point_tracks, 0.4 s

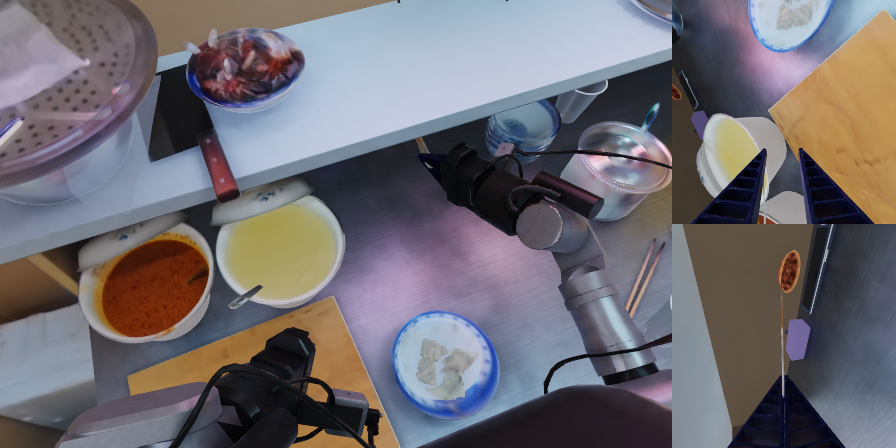R 167 -127 863, -51 -53 68, 23 68 70, 3. L -38 185 624, 32 0 95, -22 97 8, 34. Camera 817, 0 -51 -86
0: (468.5, 186.9, 0.782)
1: (423.1, 152.4, 0.855)
2: (424.2, 161.9, 0.871)
10: (267.8, 388.9, 0.510)
11: (304.2, 377.0, 0.626)
12: (312.5, 339.8, 0.622)

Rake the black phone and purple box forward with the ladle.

0: (465.5, 186.3, 0.788)
1: (420.9, 152.3, 0.861)
2: (421.8, 160.5, 0.875)
10: (267.9, 389.0, 0.510)
11: (304.2, 377.5, 0.626)
12: (312.7, 339.3, 0.622)
